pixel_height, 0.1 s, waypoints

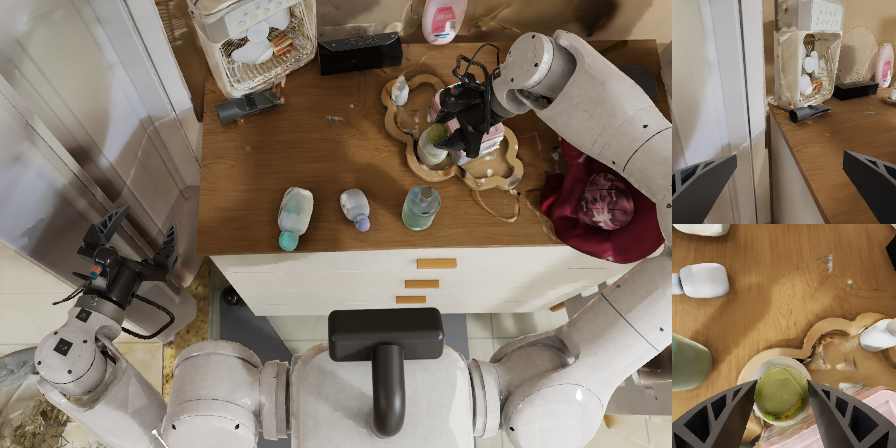R 197 986 471, -47 88 1, 2 0 100, 38. L -304 966 306, 26 26 93, 97 -2 -26, 90. Camera 1083, 1 96 30, 100 -1 0

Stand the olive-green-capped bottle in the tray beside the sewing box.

R440138083500500500462 L148219118
